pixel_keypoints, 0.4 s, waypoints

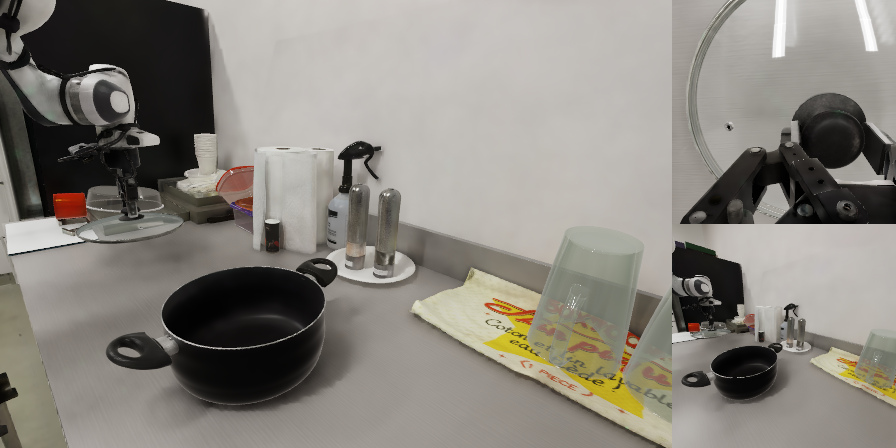R -525 -32 917, -2 96 29, -64 -23 73, 46. Camera 387, 4 -95 -31

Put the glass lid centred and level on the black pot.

R288355406296436428295433397
